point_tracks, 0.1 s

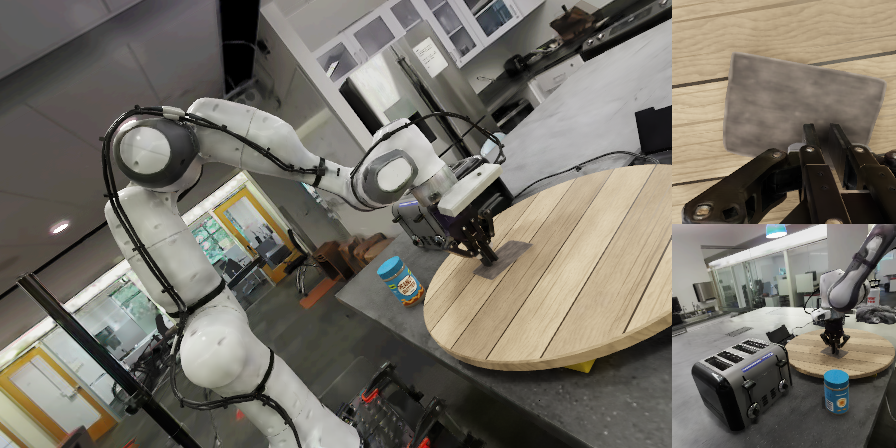R 320 71 730, 63 77 10, -74 63 -22, 15. Camera 432, -62 -77 -15
0: (454.6, 213.7, 0.719)
1: (494.0, 252.7, 0.734)
2: (483.1, 263.6, 0.727)

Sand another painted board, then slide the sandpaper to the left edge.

0: (449.0, 224.3, 0.705)
1: (488.3, 265.5, 0.719)
2: (476.9, 276.2, 0.711)
